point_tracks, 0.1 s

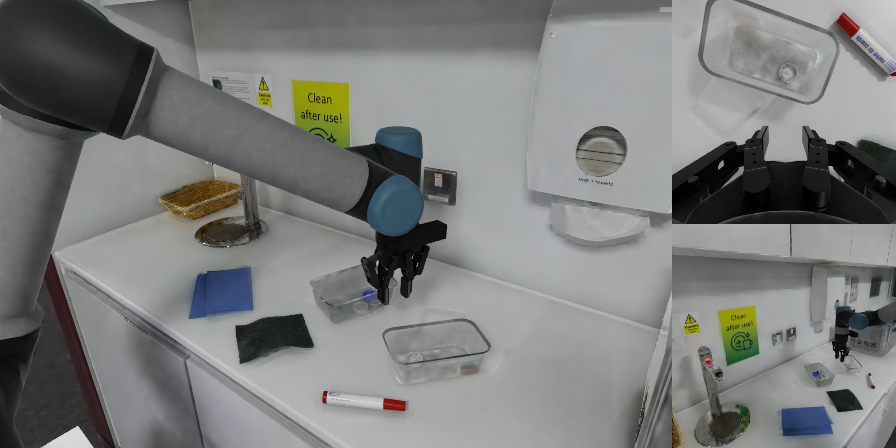R 110 127 840, 3 92 40, -88 21 -42, 39. Camera 573, -3 -91 -41
0: (396.6, 233.5, 0.792)
1: (407.8, 287.4, 0.852)
2: (381.4, 296.0, 0.828)

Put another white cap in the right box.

0: (352.4, 218.6, 0.887)
1: (363.7, 265.6, 0.956)
2: (346.3, 277.5, 0.915)
